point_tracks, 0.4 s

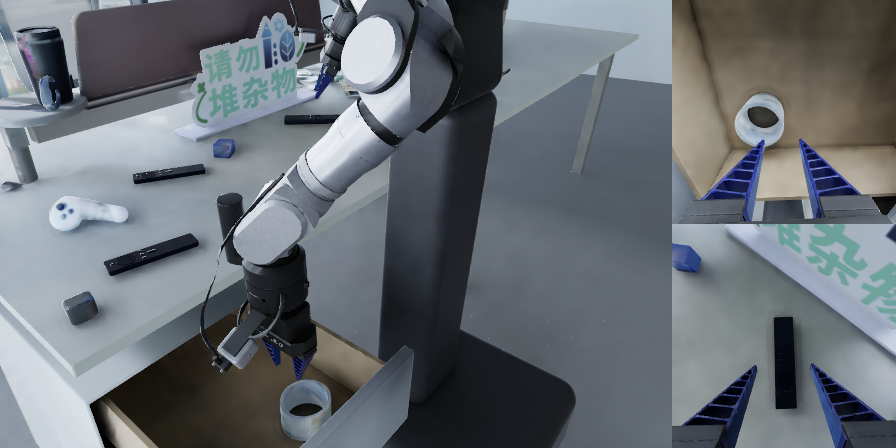R -52 -357 1394, -51 75 42, -5 -51 86, 71. L -79 233 839, 0 86 51, -76 -33 55, 46. Camera 754, 0 -86 -51
0: (339.3, 51.2, 1.344)
1: (316.9, 96.1, 1.356)
2: (316.3, 86.2, 1.433)
10: (283.5, 310.6, 0.777)
11: (272.9, 358.2, 0.857)
12: (302.1, 378.2, 0.820)

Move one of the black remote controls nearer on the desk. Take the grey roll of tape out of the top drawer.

0: (335.9, 64.2, 1.361)
1: (314.2, 108.7, 1.373)
2: (313.4, 98.2, 1.450)
10: (283.8, 325.9, 0.793)
11: (273.6, 371.4, 0.873)
12: (302.1, 391.4, 0.836)
